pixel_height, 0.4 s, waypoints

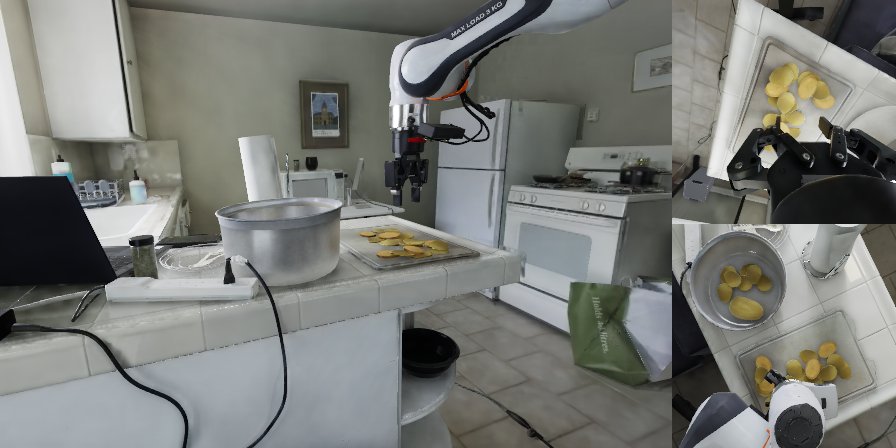R 166 123 814, -1 100 0, -73 -1 -69, 69. Camera 243, -1 21 98, 100 3 0

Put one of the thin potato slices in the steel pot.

R400198125500498498501
